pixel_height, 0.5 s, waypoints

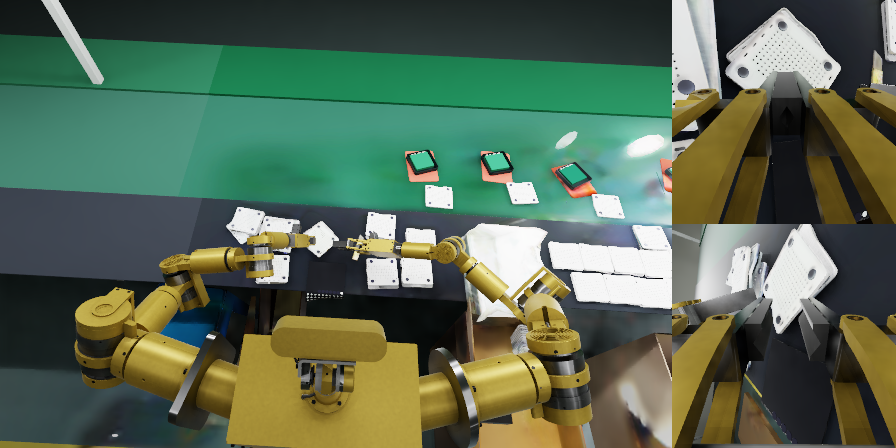R 36 1219 639, -81 50 32, 56 81 15, 23. L -62 1216 655, 31 83 45, 95 -28 -14, 0. Camera 1277, 2 86 51, 100 -2 0

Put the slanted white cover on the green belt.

R339246058500500500501 L308242045502505503500
